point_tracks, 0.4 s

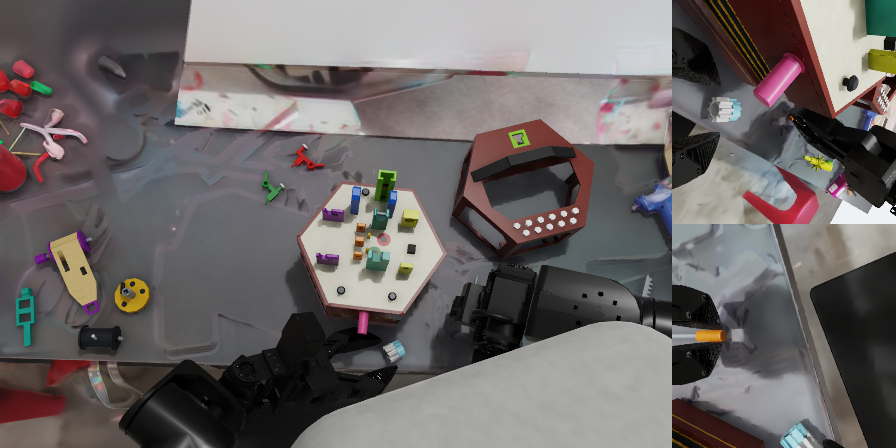R 212 145 902, 3 20 98, -95 -28 9, 11. L 74 204 879, 82 -6 57, 45 69 -57, 46. Camera 914, 0 -31 -95
0: (486.3, 311.6, 0.784)
1: (478.9, 318.5, 0.900)
2: (459.8, 312.7, 0.903)
10: (319.3, 371.7, 0.810)
11: (394.7, 373.3, 0.860)
12: (373.6, 338.3, 0.898)

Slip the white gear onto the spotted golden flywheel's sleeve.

0: (486.3, 311.7, 0.784)
1: (475.5, 317.4, 0.901)
2: (463.2, 313.7, 0.902)
10: (323.0, 369.8, 0.812)
11: (390.6, 358.9, 0.875)
12: (384.1, 348.2, 0.887)
